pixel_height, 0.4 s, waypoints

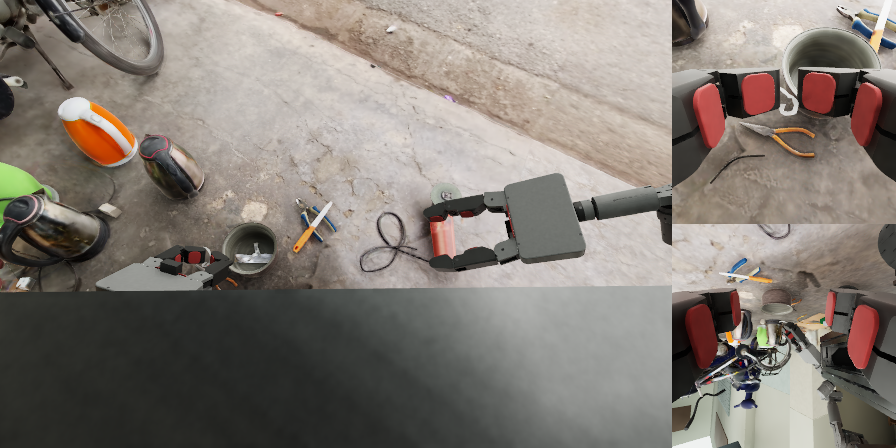R 246 735 291, -85 53 0, -1 0 -100, 106. L -349 857 293, 19 75 63, 95 3 -31, 2. Base. Camera 991, 0 91 41, 100 0 0

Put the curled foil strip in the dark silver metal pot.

R434239256 L219249140495501501498 B500500500
